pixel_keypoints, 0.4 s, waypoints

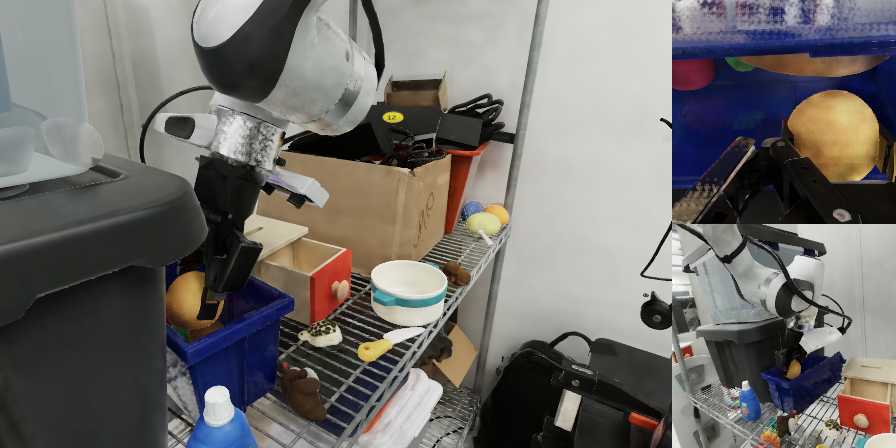R -164 89 470, -31 95 8, 69 28 -66, 55. Camera 377, 2 -94 -35

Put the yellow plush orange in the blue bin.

R385505525347635500361655558
